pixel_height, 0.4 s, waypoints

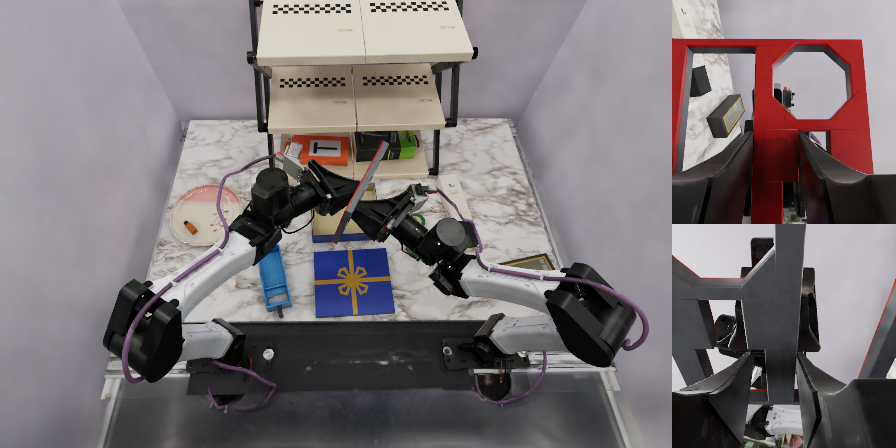R 41 649 419, -76 -21 61, -16 98 13, 32. L 40 642 464, 81 8 57, 16 -98 -10, 35. Camera 929, 0 86 51, 100 0 0

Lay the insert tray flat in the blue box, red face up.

R364221254495498489499 L355190285507505504485
